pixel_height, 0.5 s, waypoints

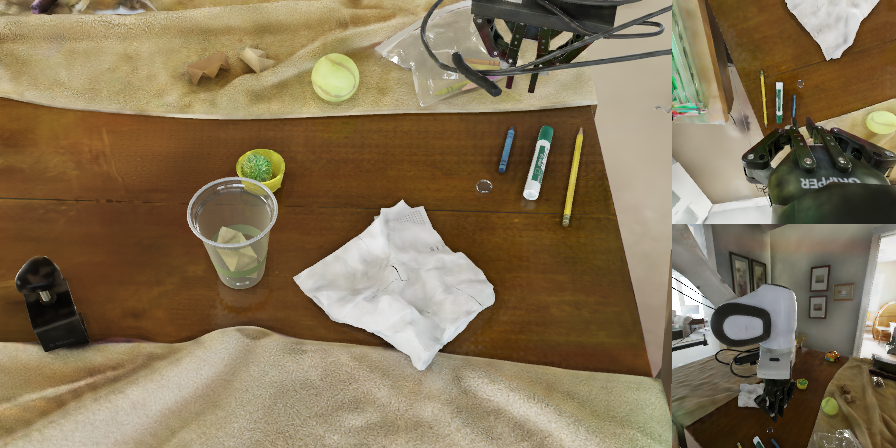R 218 651 748, 1 100 0, -96 1 29, 22. Camera 785, 0 78 63, 100 0 0

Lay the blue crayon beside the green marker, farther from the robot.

R522078136500500500501
